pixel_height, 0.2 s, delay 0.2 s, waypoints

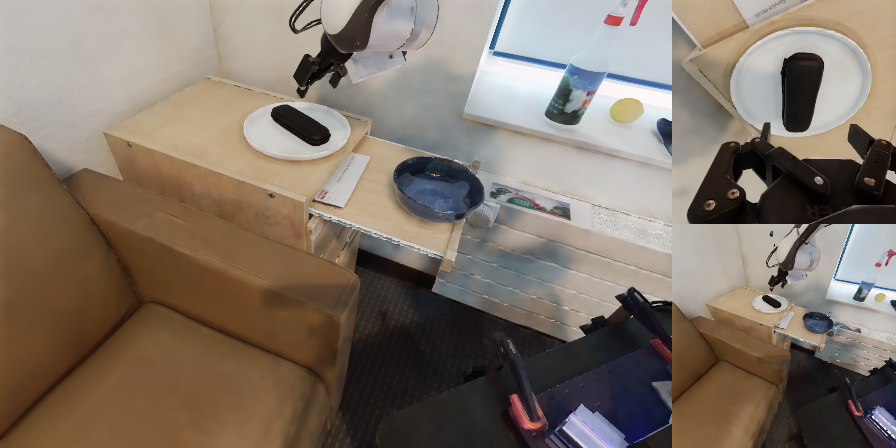R -22 350 769, -36 88 31, -72 -5 -69, 85. Camera 468, 4 70 71, 100 -6 0

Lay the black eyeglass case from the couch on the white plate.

R316092116500499500500
